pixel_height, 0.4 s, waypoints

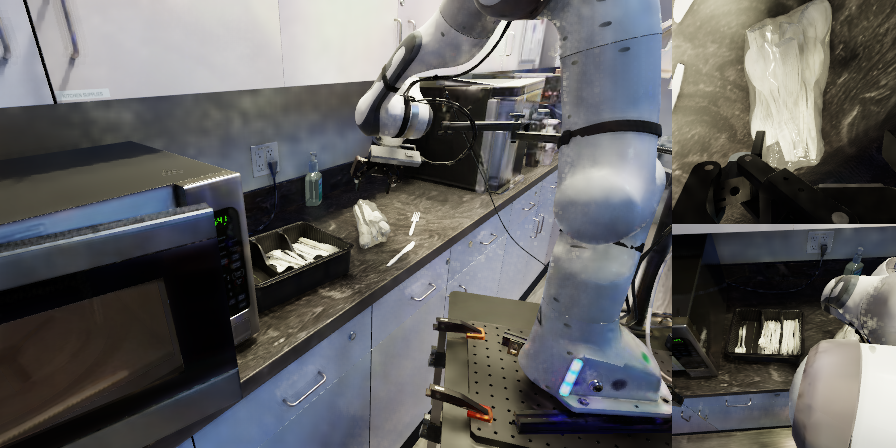R 102 357 1075, -20 95 23, -98 -17 -14, 88. Camera 508, -1 39 92, 100 2 0

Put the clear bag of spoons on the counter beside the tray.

done
